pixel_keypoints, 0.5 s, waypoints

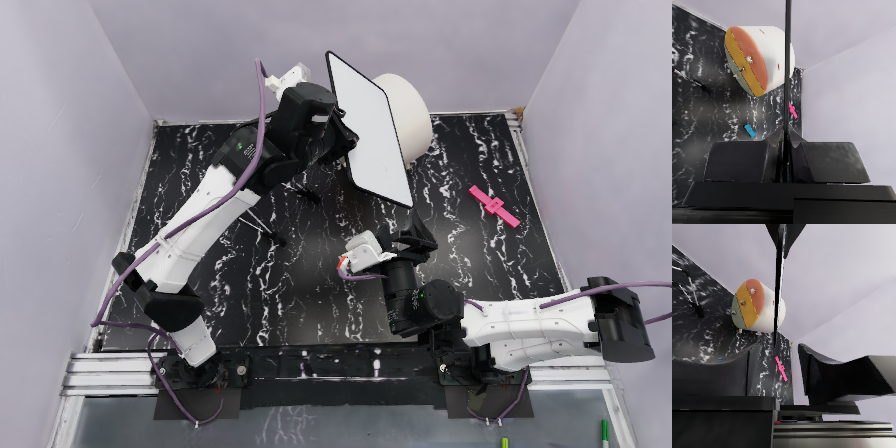R 109 -3 742, -16 -91 39, 67 -39 -63, 59. L 25 -160 741, 37 -49 79, 74 -36 -57, 4. Camera 955, -1 -51 -86

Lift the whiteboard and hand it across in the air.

R575588479542502480578475473 L488397488519352485512360482
